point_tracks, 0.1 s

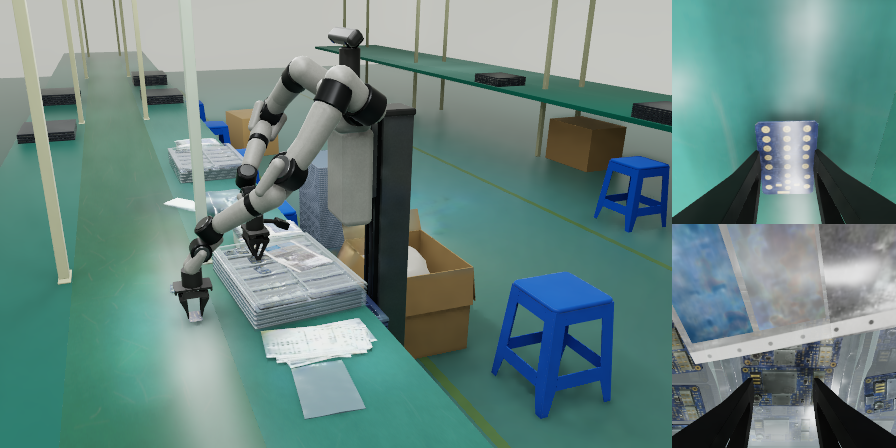R -251 96 1963, 1 93 36, 42 32 -85, 38. L -397 251 1747, -1 94 34, 94 -11 31, 33. Base. Camera 853, 0 -94 -34
0: (254.4, 218.8, 1.920)
1: (253.6, 251.1, 1.988)
2: (259.3, 257.8, 1.939)
10: (191.6, 274.3, 1.706)
11: (204.3, 311.8, 1.755)
12: (185.0, 314.7, 1.738)
base: (0.000, 0.000, 0.000)

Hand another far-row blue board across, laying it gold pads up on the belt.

0: (254.4, 218.9, 1.920)
1: (253.6, 251.1, 1.988)
2: (259.3, 257.8, 1.938)
10: (191.6, 274.2, 1.706)
11: (203.4, 312.0, 1.754)
12: (185.8, 314.5, 1.739)
